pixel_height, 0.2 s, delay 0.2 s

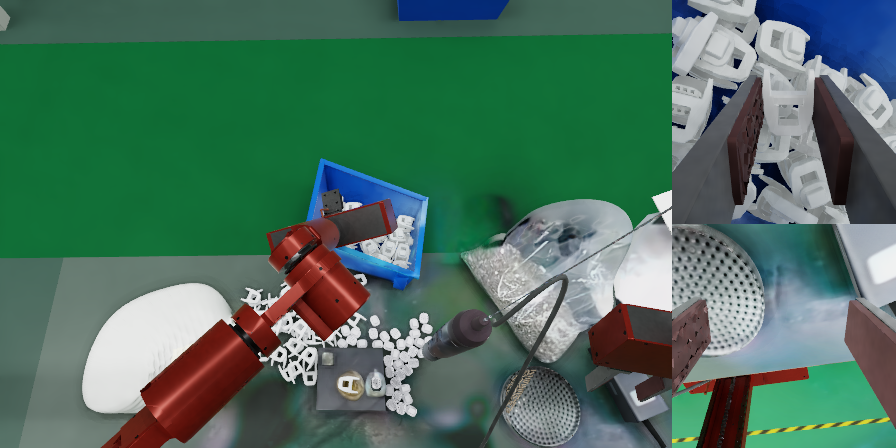R 370 639 28, -5 97 -26, 98 0 -18, 59. L 20 678 287, 23 86 46, 94 -32 14, 21. Camera 739, -1 92 38, 100 1 0

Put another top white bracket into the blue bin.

R618386100500500500501 L353221059499500500496
